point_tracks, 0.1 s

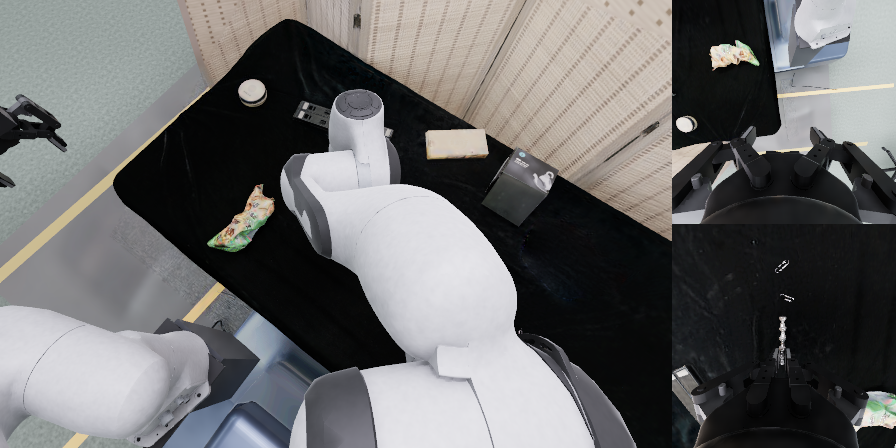R 27 -56 834, -2 37 93, -69 67 -28, 10. L -485 -97 580, 0 36 93, -70 66 -26, 85. Camera 821, 0 -36 -93
0: (350.6, 173.9, 0.723)
1: (352.0, 195.7, 0.839)
2: (343.3, 204.1, 0.830)
10: (-36.8, 115.8, 0.468)
11: (4.5, 184.2, 0.567)
12: (64.3, 143.9, 0.594)

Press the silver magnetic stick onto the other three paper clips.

0: (364.3, 176.1, 0.712)
1: (359.6, 201.5, 0.824)
2: (352.5, 205.7, 0.818)
10: (-36.8, 115.7, 0.468)
11: (4.5, 184.2, 0.567)
12: (64.3, 143.8, 0.594)
